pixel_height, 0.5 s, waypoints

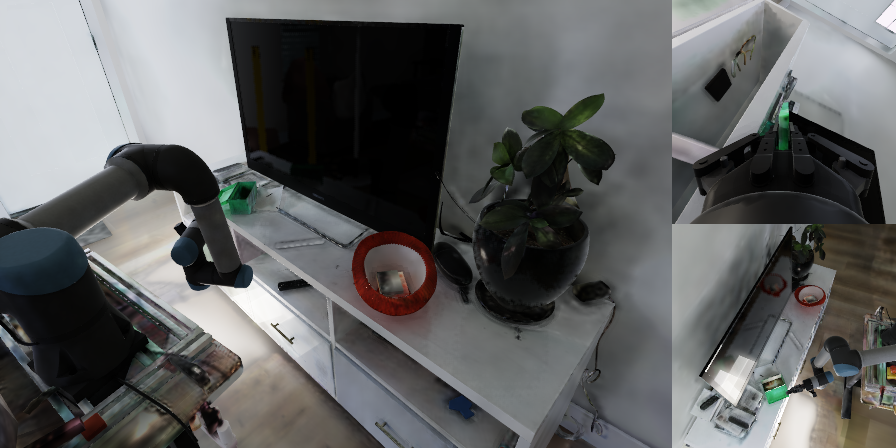R -474 644 1194, 7 0 100, -40 -91 3, 14. Camera 882, -3 53 85, 100 5 0

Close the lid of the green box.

R213203256503500542486
